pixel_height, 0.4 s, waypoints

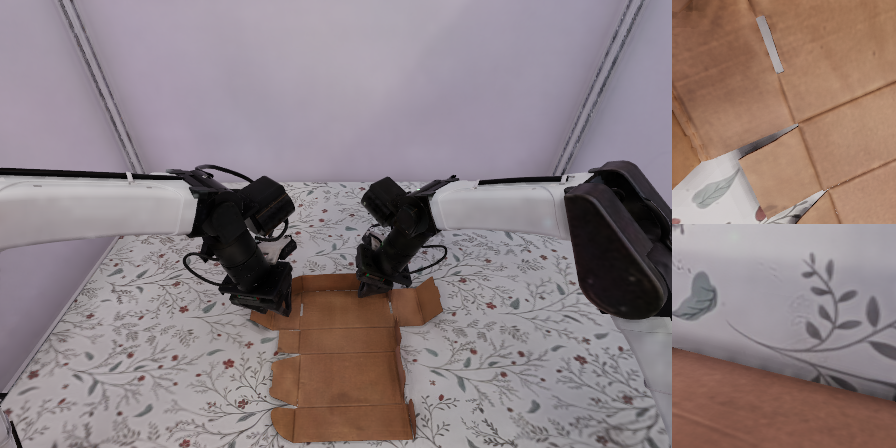R 42 542 441, -45 89 0, 89 45 3, 0. L -109 491 366, 24 97 4, 92 -22 -31, 42. Camera 578, -1 64 77, 100 2 0

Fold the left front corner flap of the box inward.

R359297032495498504500 L277282109508510498501
